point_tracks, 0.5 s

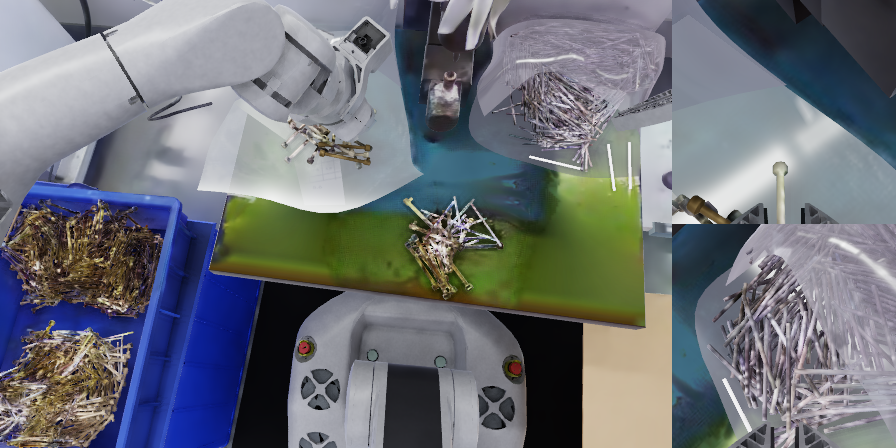R 404 -146 684, -40 13 91, 75 -52 40, 11. L 37 -169 765, 25 -7 97, 73 66 -14, 18. Camera 734, -9 -31 -95
0: (723.1, 85.6, 0.575)
1: (621.3, 123.6, 0.678)
2: (632.8, 113.8, 0.691)
10: (341.3, 102.4, 0.649)
11: (369.0, 122.8, 0.762)
12: (351.0, 107.4, 0.768)

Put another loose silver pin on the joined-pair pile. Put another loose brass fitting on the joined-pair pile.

0: (711.1, 88.9, 0.588)
1: (613.1, 126.0, 0.691)
2: (624.5, 116.0, 0.704)
10: (350.9, 95.8, 0.657)
11: (371.5, 121.9, 0.773)
12: (353.0, 106.2, 0.778)
